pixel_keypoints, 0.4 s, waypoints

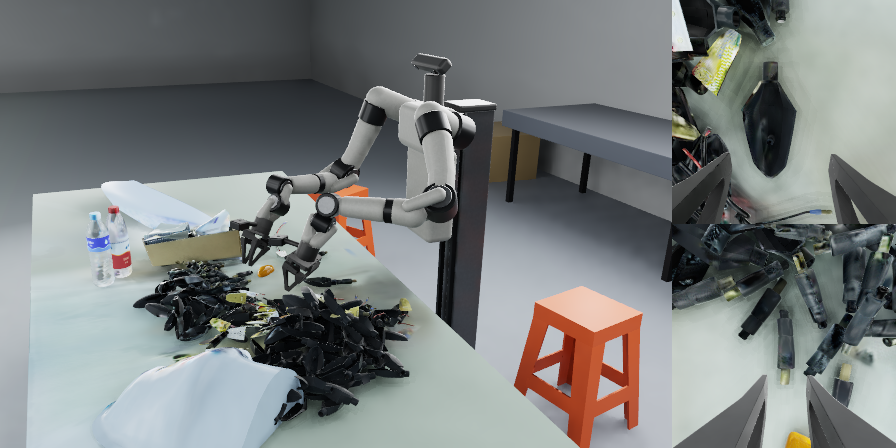R -261 110 1905, -36 93 -9, -75 -23 62, 24. L -117 162 1753, -38 84 39, 38 -24 89, 61. Camera 830, 0 -94 -34

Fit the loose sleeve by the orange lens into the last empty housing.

R428499500419559498407551501 L471534501461582500446595495
